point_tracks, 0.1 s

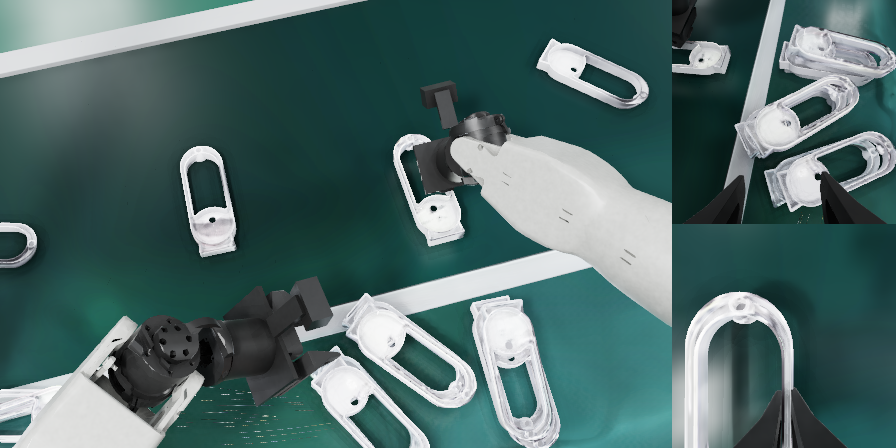R 149 -79 1109, -10 4 99, 96 -25 10, 6. L -17 124 855, 70 1 72, 38 84 -38, 46. Camera 1008, 0 -43 -90
0: (463.5, 157.5, 0.990)
1: (432.9, 170.4, 1.108)
2: (450.3, 165.9, 1.110)
10: (233.0, 349.4, 0.769)
11: (331.8, 365.7, 0.842)
12: (309.0, 311.2, 0.867)

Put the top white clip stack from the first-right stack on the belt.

0: (458.6, 162.0, 1.006)
1: (430.5, 173.1, 1.125)
2: (443.8, 169.9, 1.127)
10: (281.8, 313.1, 0.798)
11: (364.9, 356.9, 0.866)
12: (360.6, 304.7, 0.890)
